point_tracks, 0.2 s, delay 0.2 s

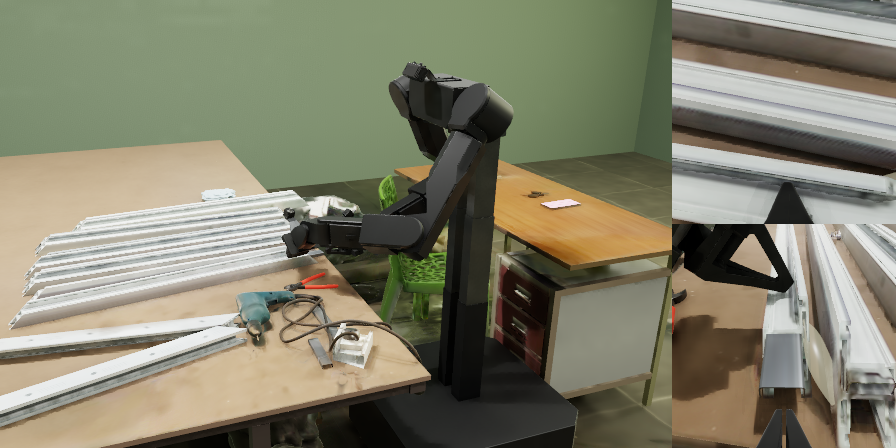R -21 82 2084, -86 36 -37, -48 -29 83, 2. L -141 87 2011, -46 43 78, 79 -21 58, 0. Camera 820, 0 -94 -34
0: (361.9, 236.0, 2.128)
1: (331.0, 251.4, 2.075)
2: (327.7, 249.1, 2.093)
10: (305.9, 236.3, 1.918)
11: (291.6, 252.2, 2.017)
12: (286.1, 253.7, 2.005)

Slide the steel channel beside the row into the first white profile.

0: (362.3, 235.5, 2.127)
1: (331.1, 250.5, 2.074)
2: (328.1, 248.4, 2.091)
10: (307.2, 241.1, 1.917)
11: (293.4, 257.9, 2.015)
12: (288.0, 259.5, 2.004)
